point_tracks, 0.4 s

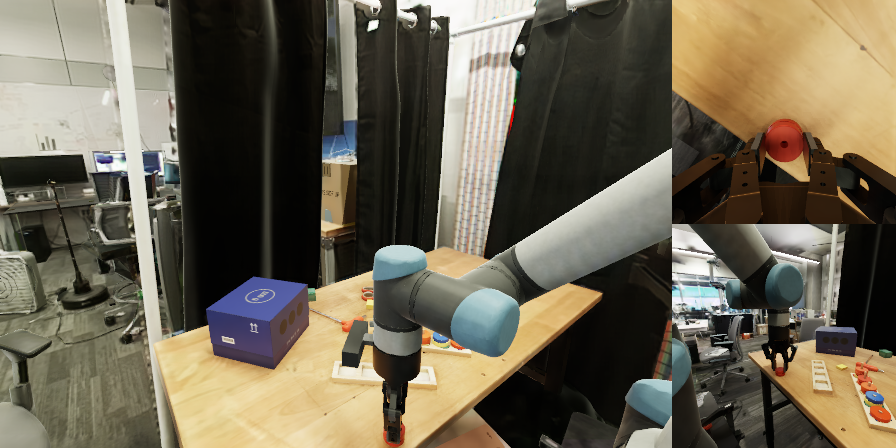R 98 332 547, 2 97 25, 26 -25 93, 33. Camera 496, -2 -97 -25
0: (396.4, 360.4, 0.517)
1: (393.2, 435.5, 0.523)
2: (396.0, 409.7, 0.572)

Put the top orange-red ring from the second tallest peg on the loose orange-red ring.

0: (396.4, 360.6, 0.518)
1: (392.8, 440.9, 0.515)
2: (396.7, 405.7, 0.582)
